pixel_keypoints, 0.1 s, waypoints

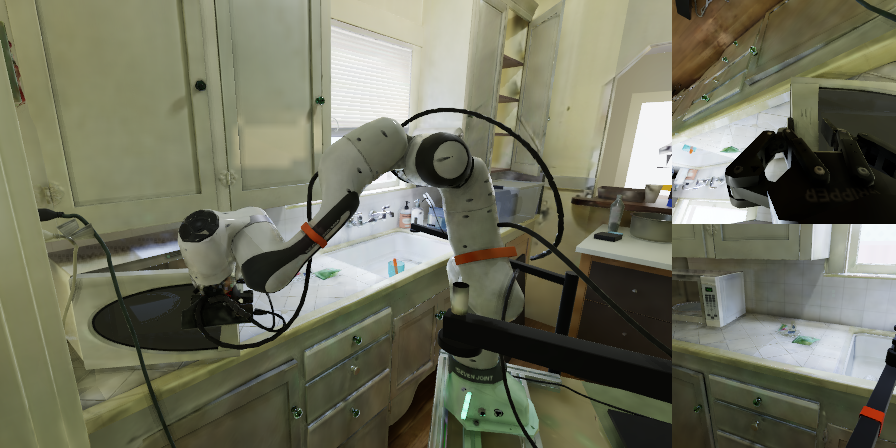R -268 227 831, -10 66 75, -98 5 -18, 41. Camera 581, 0 -97 -24

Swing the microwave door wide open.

R364625410386662415377661429
